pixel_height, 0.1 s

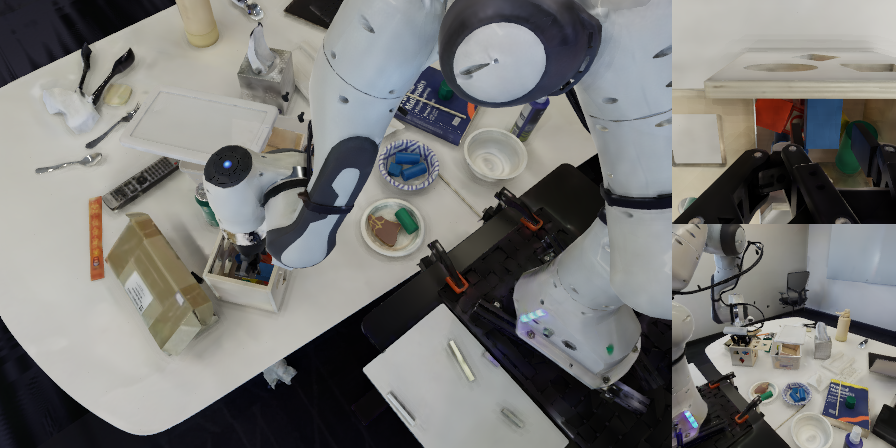R -146 870 361, 0 100 0, -23 0 -97, 40. Camera 978, 1 89 46, 100 -1 0

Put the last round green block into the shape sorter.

R258253149500499500500
